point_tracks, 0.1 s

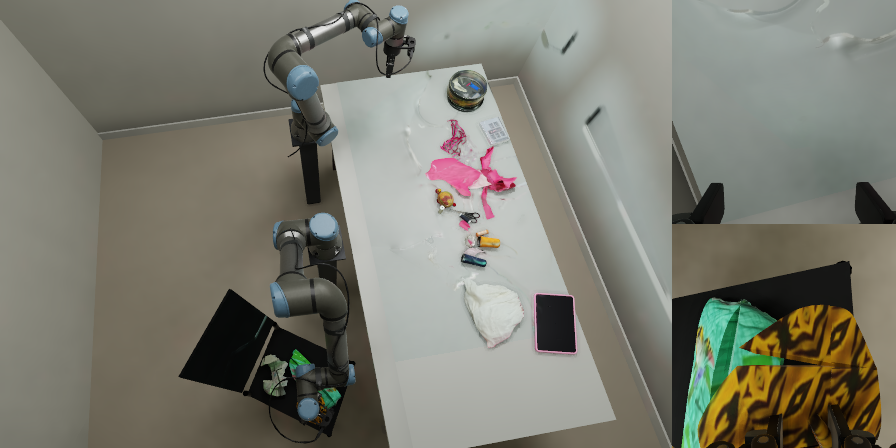R -102 774 1850, 0 39 92, -50 80 -34, 32. L 240 -703 2002, -1 39 92, -11 91 -39, 88. Camera 1866, 0 -39 -92
0: (310.2, 408.0, 1.739)
1: (314.9, 402.3, 1.858)
2: (308.5, 413.8, 1.841)
10: (392.0, 49.8, 1.892)
11: (388.0, 79.0, 1.981)
12: (389.6, 60.6, 2.023)

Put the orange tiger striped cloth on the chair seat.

0: (297.6, 406.0, 1.798)
1: (301.0, 404.1, 1.912)
2: (298.5, 408.4, 1.905)
10: (392.0, 49.9, 1.892)
11: (388.0, 79.0, 1.982)
12: (389.6, 60.6, 2.023)
